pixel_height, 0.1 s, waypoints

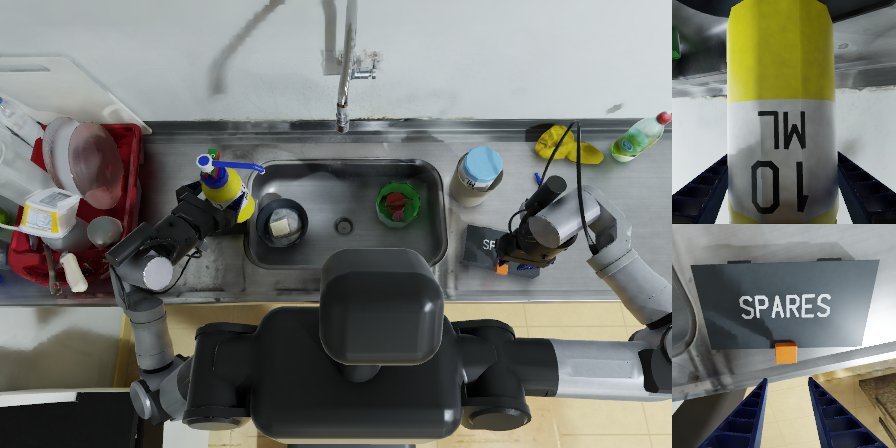R 406 1000 248, 0 100 0, 98 0 -21, 41. L -263 953 426, 45 43 78, -88 5 48, 88. Camera 1218, 0 94 33, 100 0 0

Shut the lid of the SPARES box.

R510265218500500500501 L213192266500490506461
